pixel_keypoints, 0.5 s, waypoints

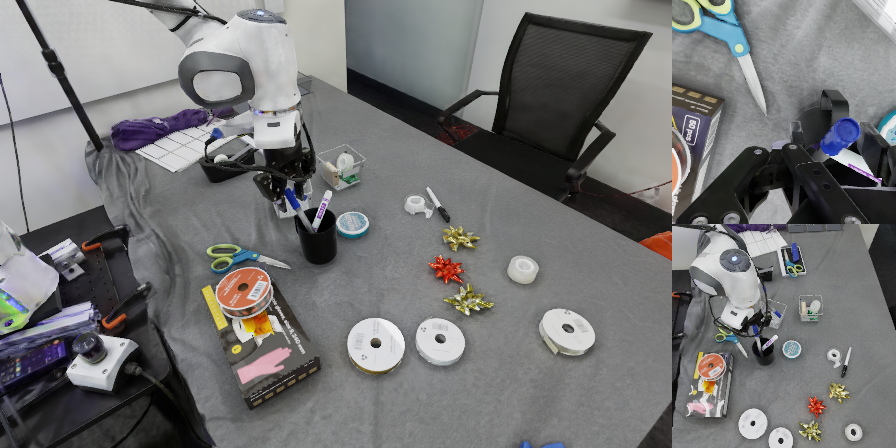R -93 -49 773, 4 74 68, 68 -52 53, 46. Camera 618, -5 -74 -67

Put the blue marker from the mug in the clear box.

R449392503446477504468456500
